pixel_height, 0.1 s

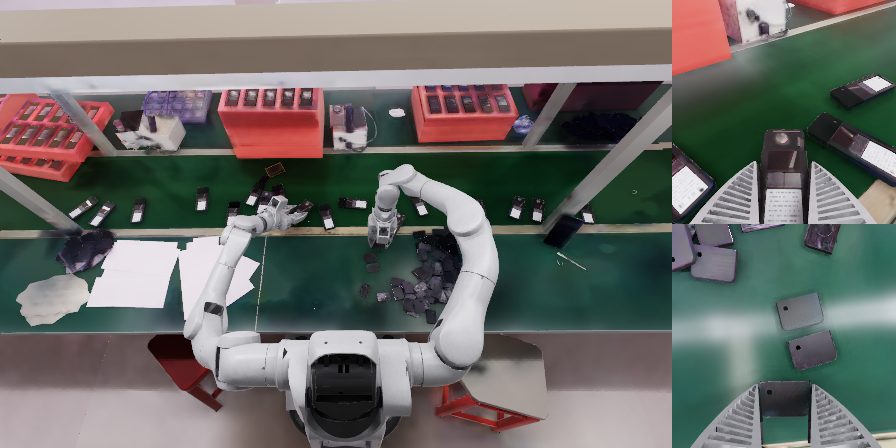R 136 1231 619, -2 100 -10, -100 -1 9, 46. L -182 1226 773, 46 65 61, 80 -1 -60, 48. Camera 1269, -2 86 50, 100 3 0

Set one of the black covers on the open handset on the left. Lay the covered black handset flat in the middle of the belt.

R375241055501520499489 L302215057501518500486
